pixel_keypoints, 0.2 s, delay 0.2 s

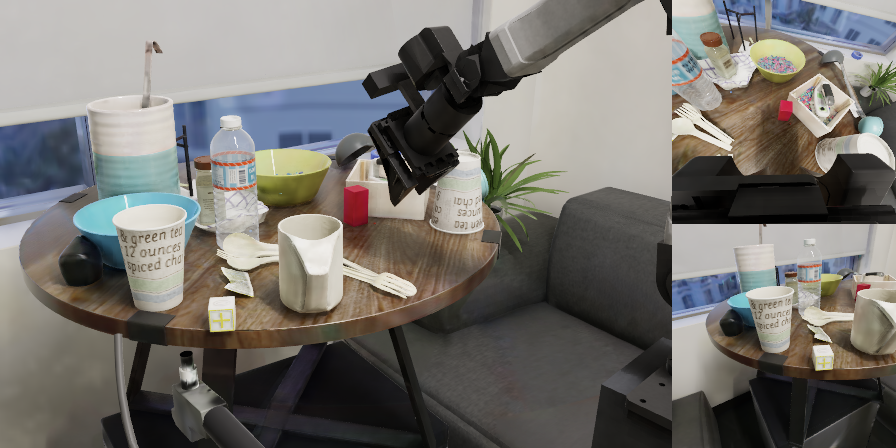R 105 -43 990, -37 40 84, 78 -36 51, 46. Camera 405, 0 -93 -36

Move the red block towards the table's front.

R582380569524438564555428559
